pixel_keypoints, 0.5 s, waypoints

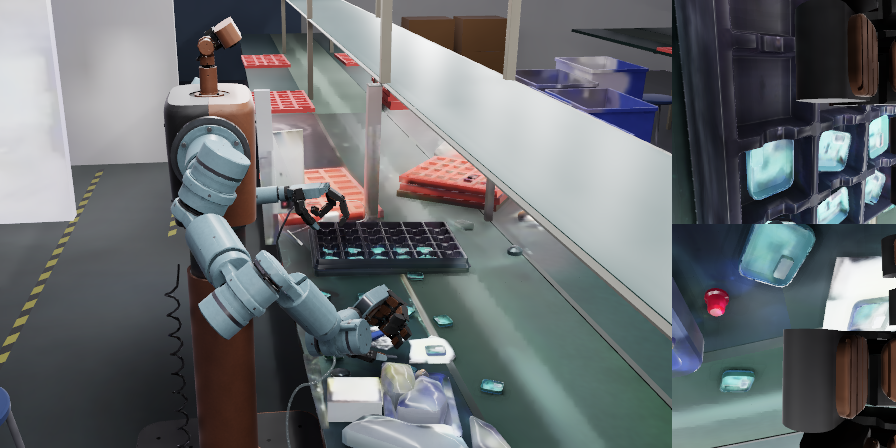R 118 266 1633, 63 77 -8, -62 44 -66, 58, tips -73 -69 112, -85 -134 118, -64 -151 116, -14 -82 62, 5 -92 54. L -25 1 2159, 17 98 7, 94 -18 29, 57, tips -73 73 108, -83 140 115, -59 151 113, -12 83 61, 8 92 53. Camera 853, 0 -94 -34

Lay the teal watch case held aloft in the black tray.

R516631498563677498544708492t500500500i501501500m501501500r500500500l500500500 L484438499505497500477505499t500501499i500500500m500500500l500500500
